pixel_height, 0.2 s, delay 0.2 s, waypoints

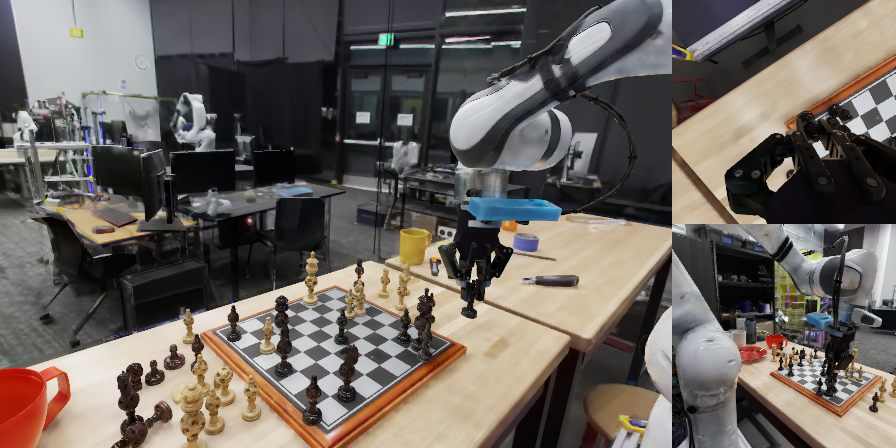R 257 275 602, 1 99 -16, -98 -2 -18, 21. Camera 420, 1 25 97, 100 -4 0

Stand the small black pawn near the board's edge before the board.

R484336076502505498479
